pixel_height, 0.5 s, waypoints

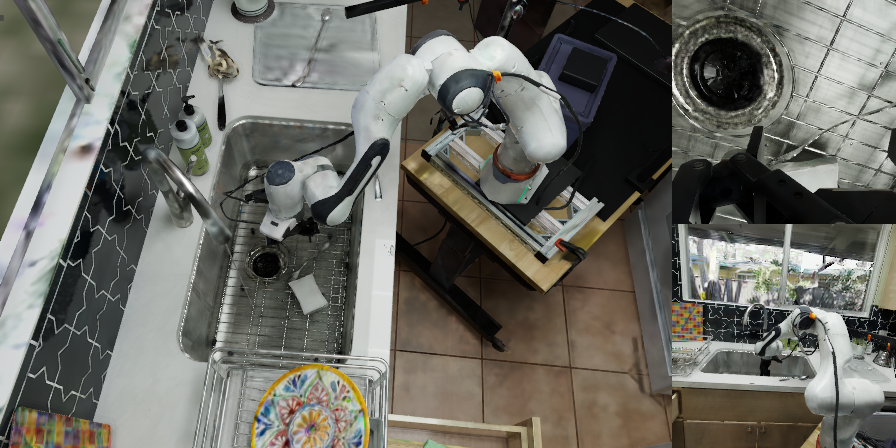R -115 1383 648, 3 100 -6, 97 -2 26, 87. Camera 1492, 0 89 46, 100 0 0

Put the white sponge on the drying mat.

R309291072496477501501
